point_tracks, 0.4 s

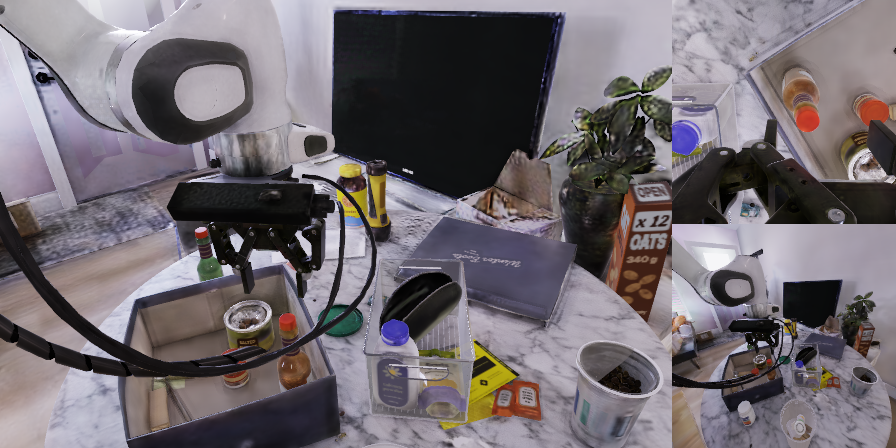R -78 83 595, 6 89 45, -98 -4 20, 68. Camera 589, -6 -88 -47
0: (263.2, 204.0, 0.541)
1: (308.8, 290.6, 0.586)
2: (243.5, 286.2, 0.604)

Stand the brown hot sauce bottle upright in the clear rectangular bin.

0: (268.7, 209.1, 0.550)
1: (313.3, 293.1, 0.598)
2: (248.8, 288.9, 0.615)
